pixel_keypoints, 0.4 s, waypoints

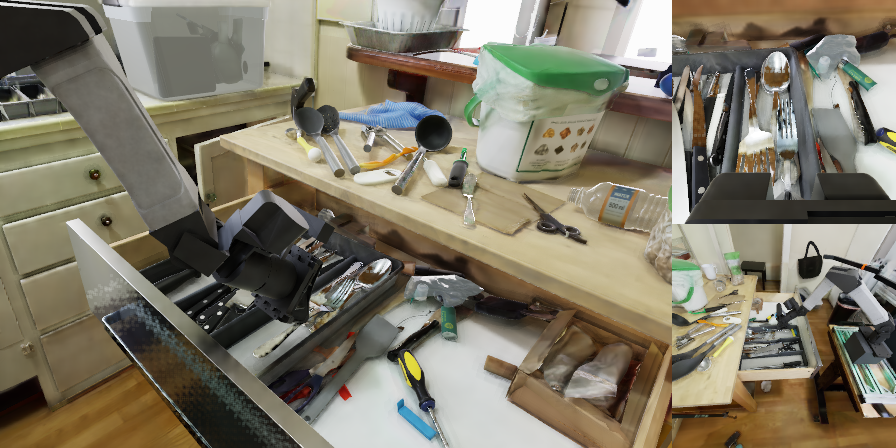R -55 143 674, 49 32 81, 72 37 -59, 6. Camera 310, 6 -88 -47

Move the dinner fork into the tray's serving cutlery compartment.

R411632508457646504465655510
